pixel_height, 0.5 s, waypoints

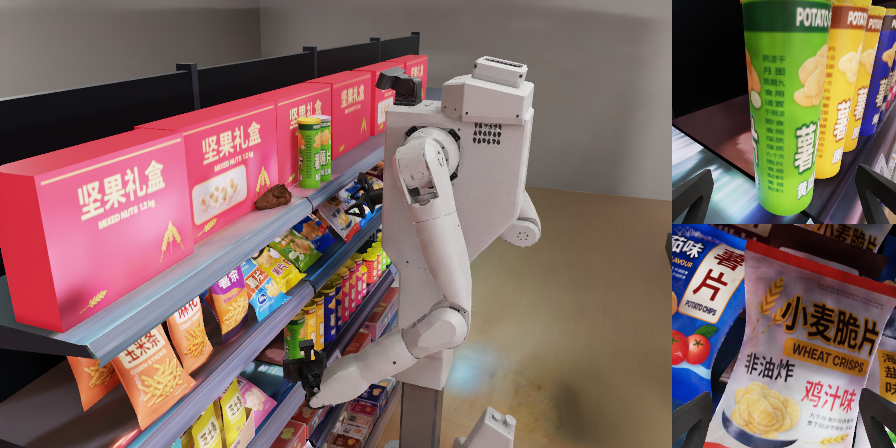R 52 672 2052, -87 36 33, 23 -28 93, 89. L -113 1038 1624, -27 0 96, 96 -1 27, 89. Camera 1139, 0 34 94, 100 0 0

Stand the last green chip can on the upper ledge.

L295341102500500500501
